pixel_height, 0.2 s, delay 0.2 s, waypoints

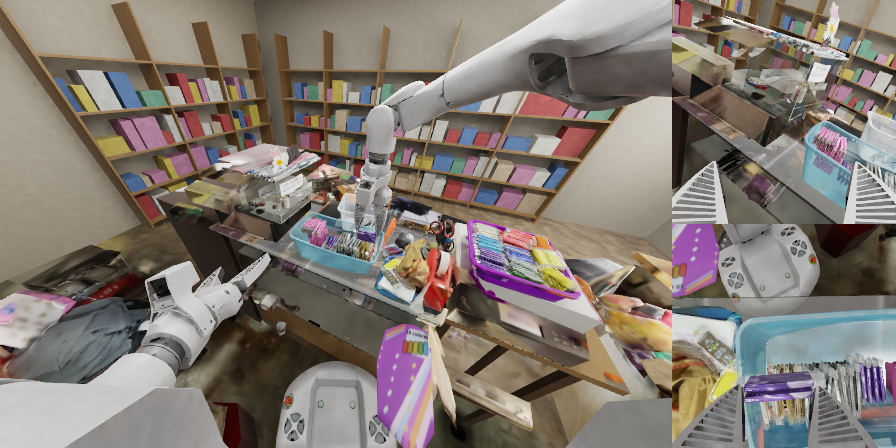R 118 412 520, 0 100 0, -88 0 47, 64. L -229 385 335, 1 33 95, 95 -31 10, 119. Base. Camera 593, 1 60 80, 100 -2 0

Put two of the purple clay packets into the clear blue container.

R357244112500506500495 L244265208500500500499 B500500500
